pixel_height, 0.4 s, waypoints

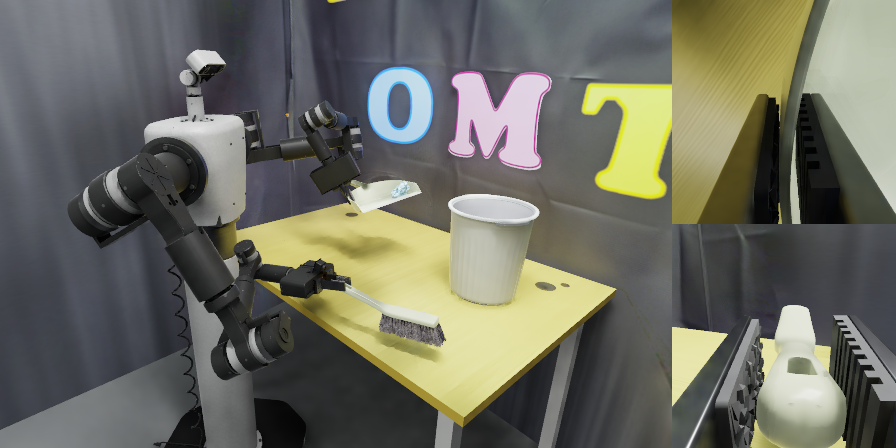R 18 499 937, 87 -12 -49, -49 -1 -87, 22. L 48 402 1335, 50 86 0, 86 -50 -14, 6. Camera 627, 0 34 94, 100 0 0

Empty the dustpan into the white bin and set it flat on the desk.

R343284128500500500478 L354208207508510507494
